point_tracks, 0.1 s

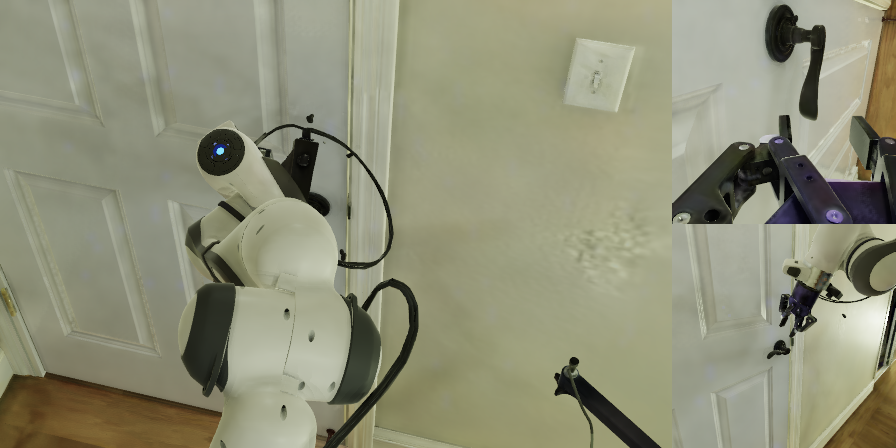R -121 -42 1762, 11 17 98, -19 97 -14, 48. Camera 1538, 0 -63 -77
0: (251.4, 185.0, 1.644)
1: (268.6, 180.1, 1.767)
2: (260.7, 218.8, 1.757)

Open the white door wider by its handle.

0: (252.1, 186.7, 1.642)
1: (269.9, 181.9, 1.764)
2: (261.4, 220.7, 1.754)
